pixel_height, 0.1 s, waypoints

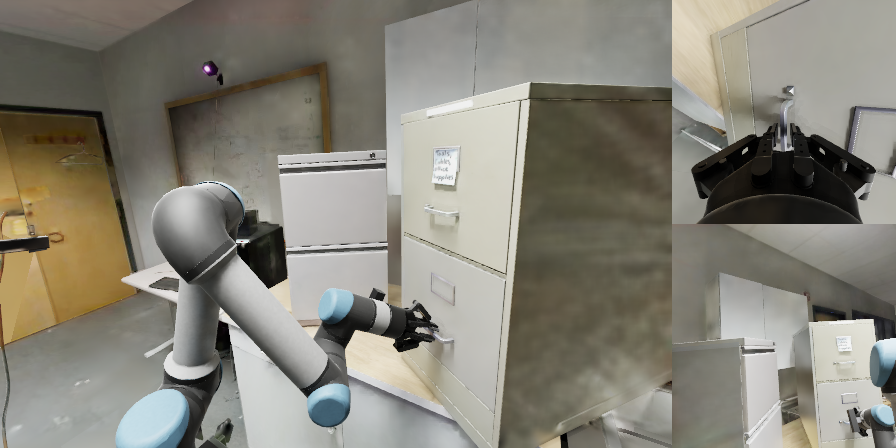R 214 453 669, 83 47 29, 44 -88 16, 21. Camera 678, -1 23 97, 100 5 0

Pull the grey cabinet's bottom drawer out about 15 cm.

R426331232500500500510
